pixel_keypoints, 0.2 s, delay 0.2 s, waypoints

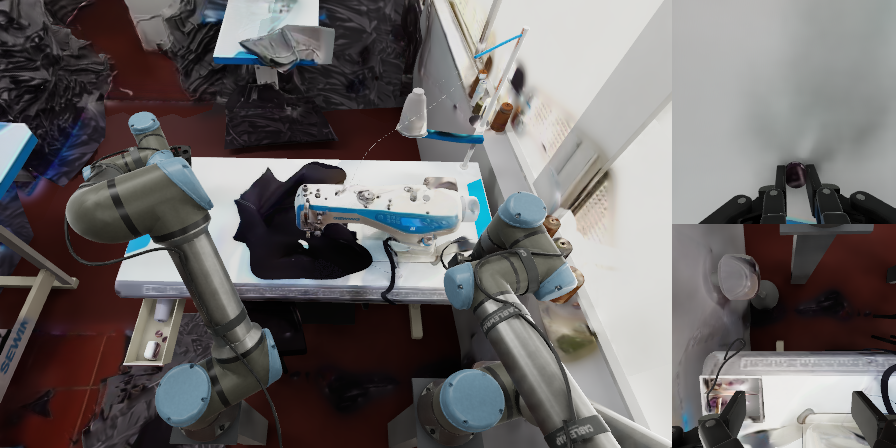R 347 135 977, -2 54 84, -100 -2 -1, 88. L -548 -117 1329, -2 54 84, 24 82 -52, 20. Camera 1083, 2 -54 -84

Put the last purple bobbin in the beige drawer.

R652546500655580500617579500 L327406480340445485340439478
